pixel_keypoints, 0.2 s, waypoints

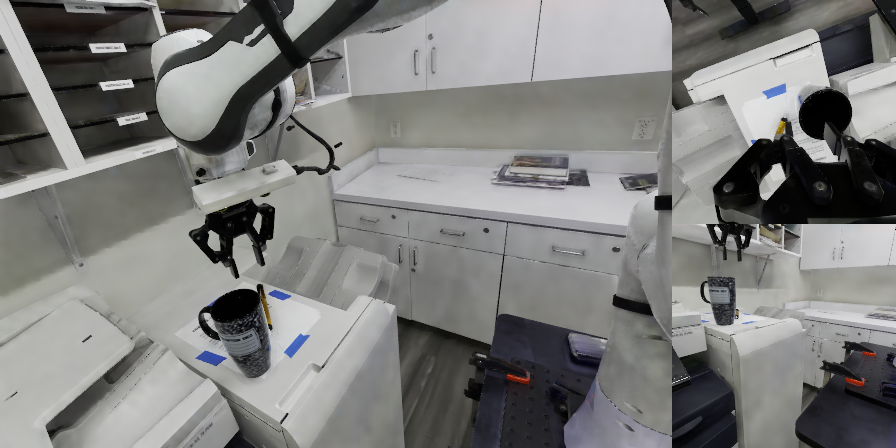R -154 71 561, 14 89 44, -79 37 -50, 43. Camera 518, -12 -89 -45

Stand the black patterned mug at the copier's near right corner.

R401500542434576541400602538
